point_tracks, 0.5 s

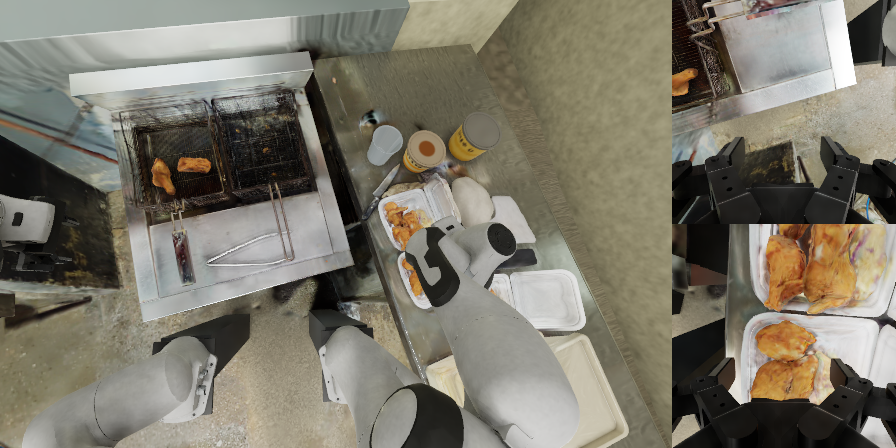R 280 104 883, -16 23 96, 90 -37 23, 85. L -567 36 600, -15 24 96, 1 97 -24, 66. Camera 965, 15 -23 -96
0: (446.9, 252.6, 0.767)
1: (412.1, 264.4, 0.870)
2: (440.1, 251.1, 0.895)
10: (13.7, 228.2, 0.485)
11: (62.3, 261.4, 0.589)
12: (71.1, 221.0, 0.610)

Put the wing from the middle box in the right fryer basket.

0: (446.9, 252.5, 0.767)
1: (412.2, 264.4, 0.870)
2: (440.1, 251.0, 0.895)
10: (-38.2, 271.2, 0.433)
11: (25.6, 298.9, 0.538)
12: (36.6, 253.4, 0.558)
